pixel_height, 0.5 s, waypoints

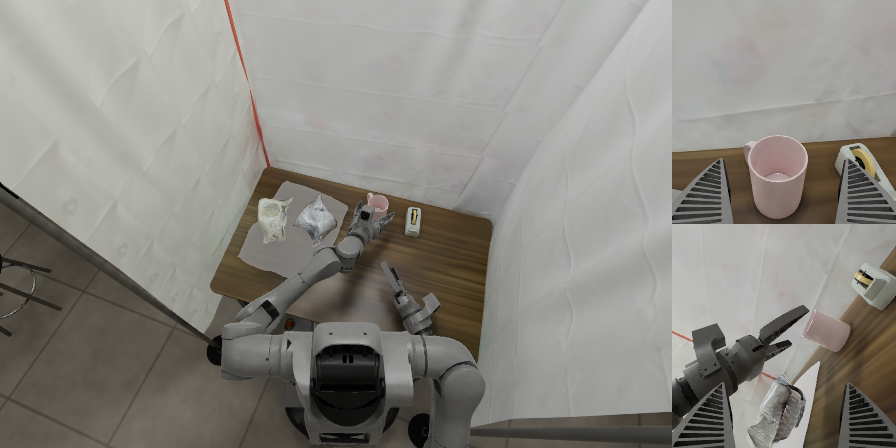R 185 1257 505, -39 -2 92, 38 91 19, 119. L 152 1248 737, 37 49 79, 91 -3 -40, 119. Camera 1375, 0 88 48, 100 0 0

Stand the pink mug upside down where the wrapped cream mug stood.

R389268118500500500501 L377207073490500508501
